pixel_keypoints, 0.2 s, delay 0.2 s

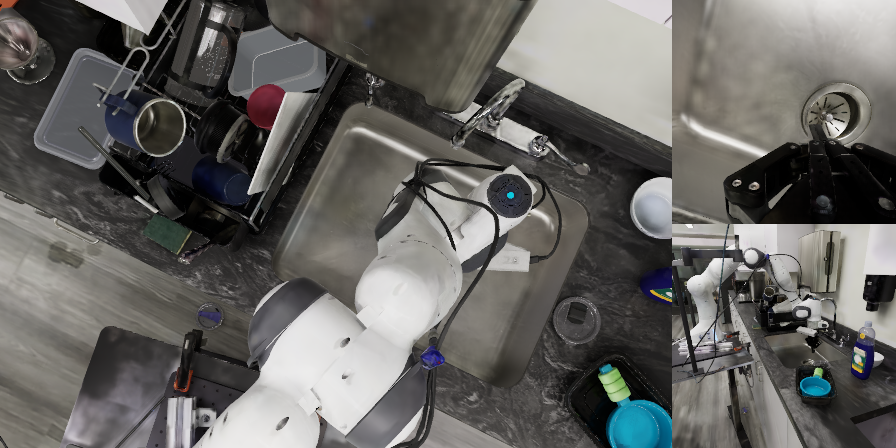R 268 -1 1352, 3 12 99, -100 -5 3, 0. Camera 1304, 0 -15 -99

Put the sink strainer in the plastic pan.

R611488526623496520602494525
